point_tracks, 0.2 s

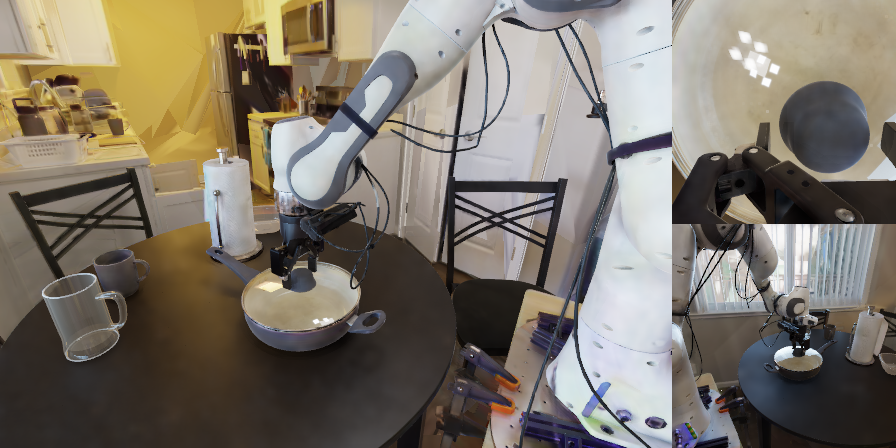R -80 123 754, 0 92 40, -58 33 -74, 81. Camera 527, -1 -91 -41
0: (297.8, 230.1, 0.706)
1: (314.6, 269.0, 0.792)
2: (284.7, 289.3, 0.717)

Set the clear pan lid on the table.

0: (299.5, 230.5, 0.704)
1: (316.2, 269.1, 0.791)
2: (286.3, 289.7, 0.716)
